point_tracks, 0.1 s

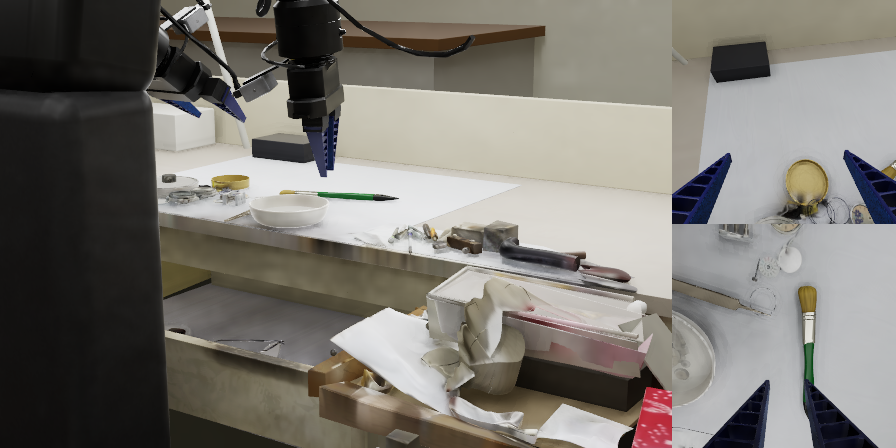R -15 -79 1538, 4 95 32, 26 -32 91, 32. L -177 -166 1664, 59 41 70, 72 13 -69, 103. Camera 335, -1 -97 -23
0: (321.9, 82.2, 1.500)
1: (320.3, 172.4, 1.514)
2: (330.5, 162.2, 1.562)
10: (162.6, 73.9, 1.581)
11: (245.3, 116.6, 1.622)
12: (192.8, 111.2, 1.707)

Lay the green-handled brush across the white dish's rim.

0: (331.7, 85.8, 1.518)
1: (330.6, 174.8, 1.533)
2: (339.0, 164.5, 1.581)
